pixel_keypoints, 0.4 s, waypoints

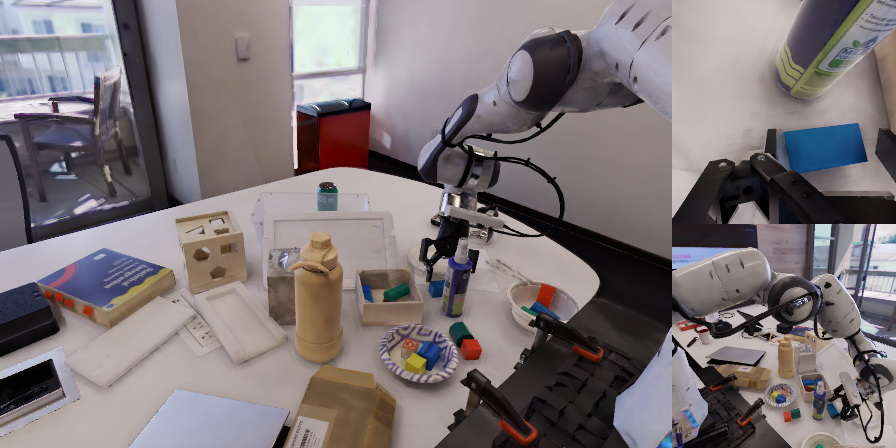R 260 145 1036, -21 96 -16, -97 -23 -12, 73. Camera 639, 2 -88 -47

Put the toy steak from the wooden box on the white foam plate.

R616493492618569493597561499
